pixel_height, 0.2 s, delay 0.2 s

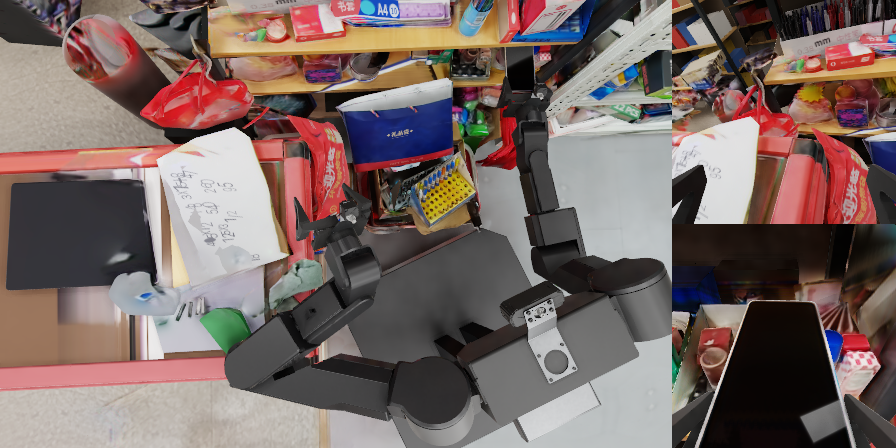R 486 1280 481, -3 25 97, 100 2 2, 79. L -27 959 133, -40 32 86, 90 30 31, 99. Camera 1654, 0 100 8, 100 0 0

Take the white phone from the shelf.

R528085390500500501459
